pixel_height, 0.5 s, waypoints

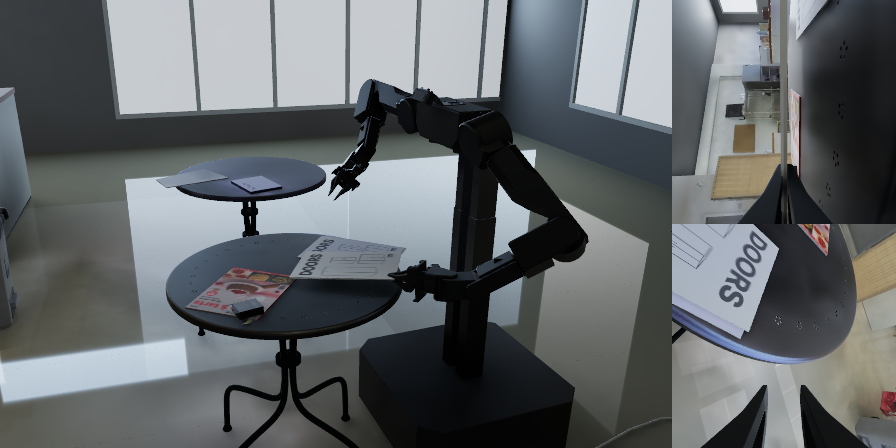R -9 667 2118, -53 57 -63, -77 -63 8, 22. L 156 733 1586, -85 7 52, 6 100 -3, 3. Camera 791, 0 34 94, 100 0 0

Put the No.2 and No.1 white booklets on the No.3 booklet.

R333196124500500500499 L388249081500515492497
